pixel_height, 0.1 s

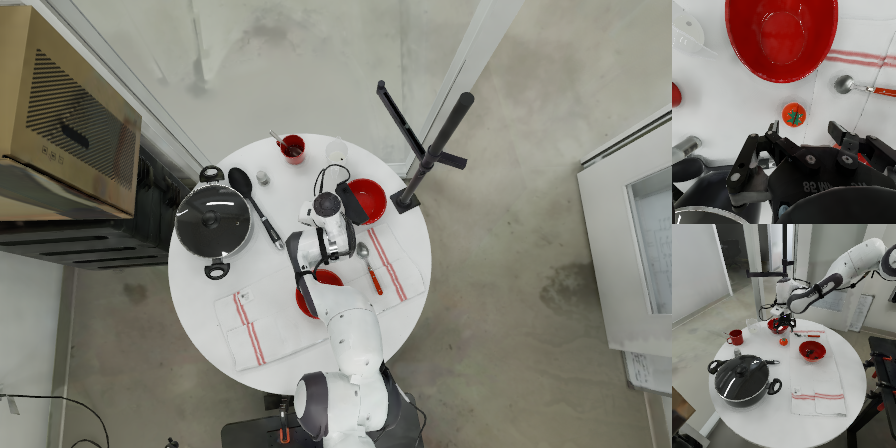R -18 1329 257, 2 100 1, 51 0 -86, 84. Camera 1424, 0 98 21, 100 0 0

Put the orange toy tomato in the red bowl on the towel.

R328231086499500503499
